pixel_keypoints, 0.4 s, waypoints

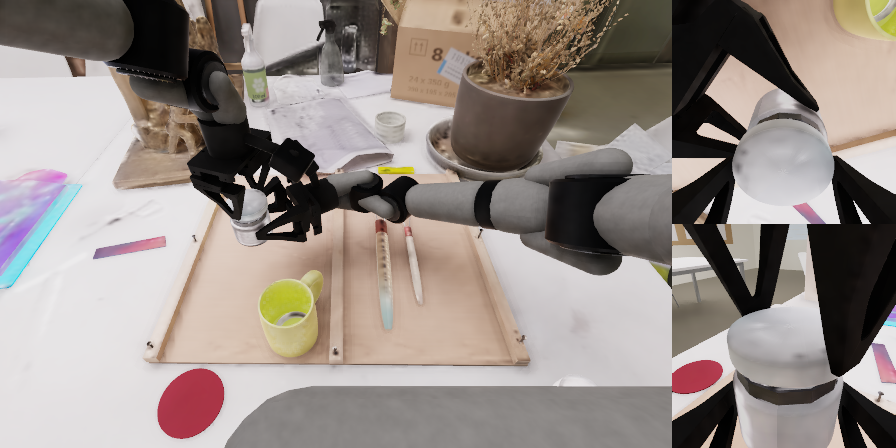R -126 -4 527, -87 37 -33, -49 -62 61, 59. L -134 -36 492, 1 70 72, -35 68 -65, 60. Base. Camera 503, -1 -69 -72

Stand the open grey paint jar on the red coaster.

R487459502430519504414475498 L362345472373484479402436475 B500500500
